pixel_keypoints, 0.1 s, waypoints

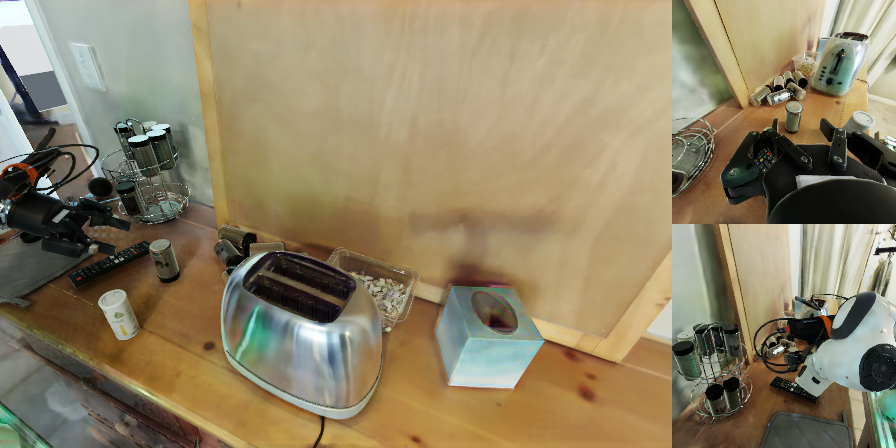R -435 29 660, 85 35 39, 13 57 -81, 74. Camera 536, 5 -82 -57

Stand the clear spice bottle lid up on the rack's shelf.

R237524556311524546295570544
